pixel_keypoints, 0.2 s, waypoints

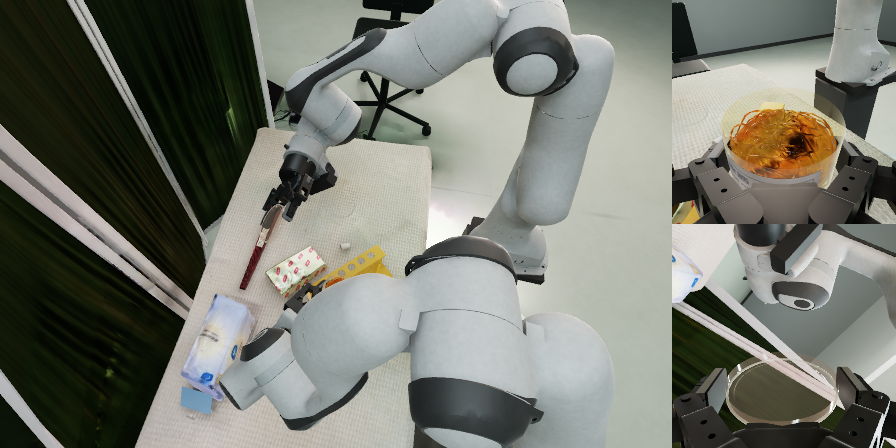R -126 -7 802, -29 84 -45, 64 -18 -75, 81. L 8 170 913, 62 -45 64, 75 58 -32, 78. Camera 1002, 0 -52 -85

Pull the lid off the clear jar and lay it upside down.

R463427499443502487449487515 L484660514529637513513609504
